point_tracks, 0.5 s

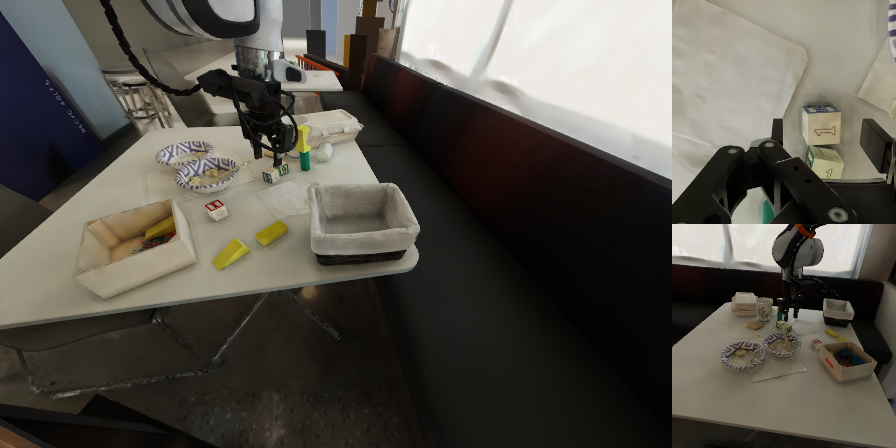R -170 -162 537, -13 76 63, -87 -40 31, 60. Camera 329, 3 -72 -69
0: (264.0, 106.2, 0.461)
1: (280.8, 164.4, 0.524)
2: (256.1, 154.6, 0.549)

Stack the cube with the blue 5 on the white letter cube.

0: (267.2, 106.6, 0.485)
1: (282.9, 162.7, 0.541)
2: (258.7, 154.9, 0.567)
